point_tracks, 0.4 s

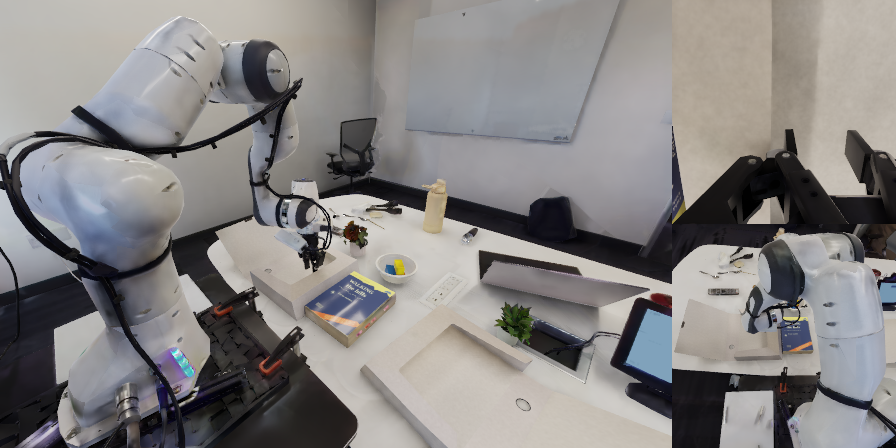R -93 168 1008, 2 90 44, -71 -29 64, 42. Camera 644, -2 -90 -44
0: (309.0, 240.9, 0.956)
1: (316.6, 272.3, 0.988)
2: (305.8, 265.7, 1.028)

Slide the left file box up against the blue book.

0: (309.7, 240.5, 0.951)
1: (317.5, 271.8, 0.985)
2: (306.4, 265.3, 1.024)
